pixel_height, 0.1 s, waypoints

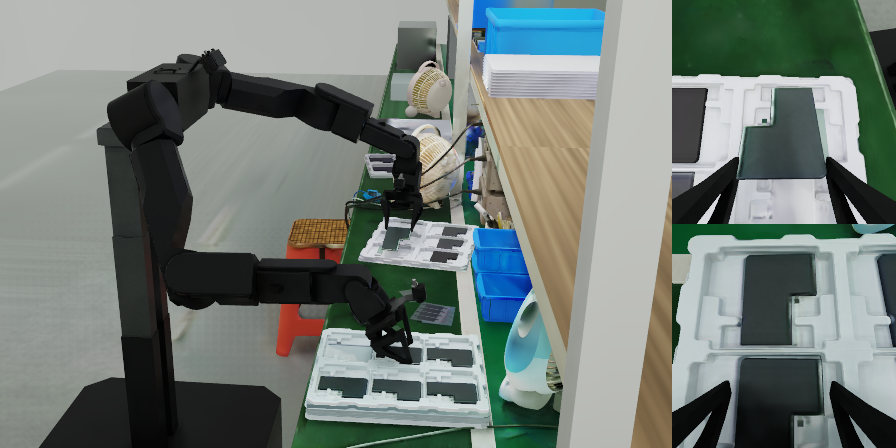R 139 764 1375, 59 80 -6, -11 0 -99, 76. L 170 737 1999, -16 79 -59, -97 0 26, 65. Camera 805, 0 34 94, 100 0 0

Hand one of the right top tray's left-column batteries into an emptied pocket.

R406350040500499501501 L398230058500500500487
